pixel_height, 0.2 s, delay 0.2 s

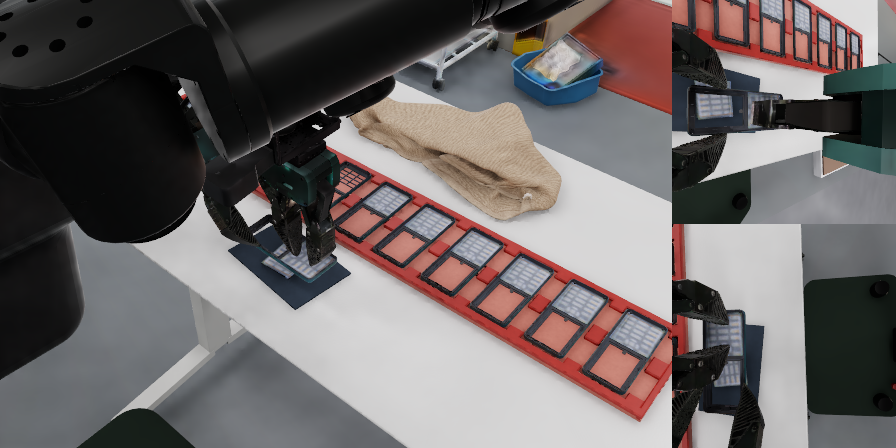R -39 694 714, 2 100 1, -73 0 69, 25. L -86 701 760, 52 71 -47, -67 0 -74, 54. Camera 763, 0 67 74, 100 0 0

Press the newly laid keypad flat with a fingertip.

R307251074500500500499 L272233063500500500486
